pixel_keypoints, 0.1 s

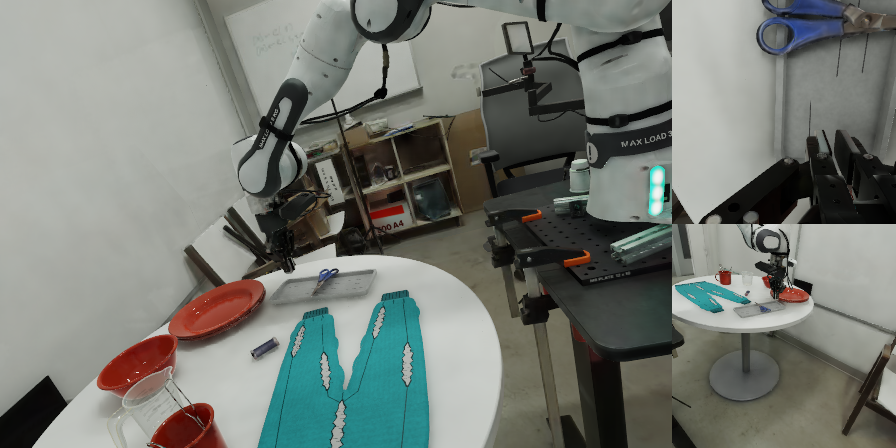R -123 115 1024, 28 92 28, -32 37 -87, 12. Camera 439, -30 -90 -30

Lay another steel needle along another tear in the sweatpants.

R439509510457564514451575508
